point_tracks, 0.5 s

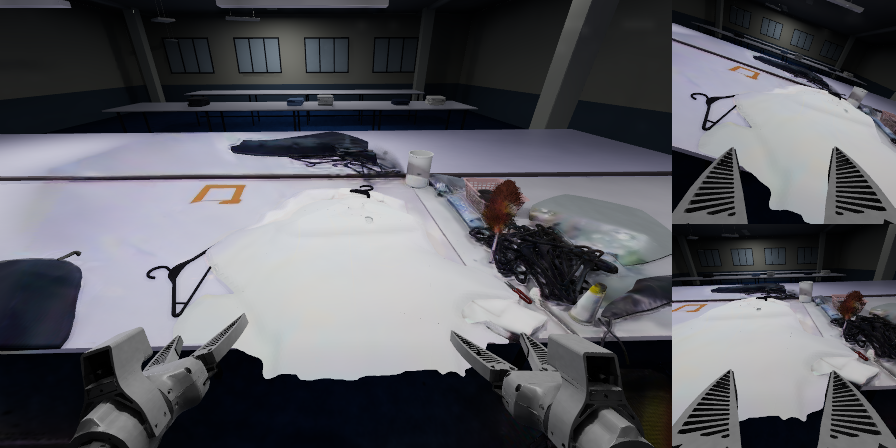R 281 210 497, -1 -12 99, 100 3 1, 119. L -231 197 500, 0 -14 99, 94 -33 -5, 119. Base. Head 0 30. Camera 687, 0 -86 -51
0: (538.1, 384.9, 0.378)
1: (451.7, 337.6, 0.497)
2: (526.8, 339.6, 0.498)
10: (171.7, 376.8, 0.381)
11: (245.9, 319.4, 0.496)
12: (176.4, 342.7, 0.503)
base: (0.000, 0.000, 0.000)
head: (0.000, 0.526)

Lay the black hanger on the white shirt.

0: (538.1, 384.7, 0.378)
1: (451.7, 337.6, 0.497)
2: (526.8, 339.5, 0.498)
10: (171.6, 376.9, 0.381)
11: (245.8, 319.5, 0.496)
12: (176.3, 342.8, 0.503)
base: (0.024, -0.001, 0.000)
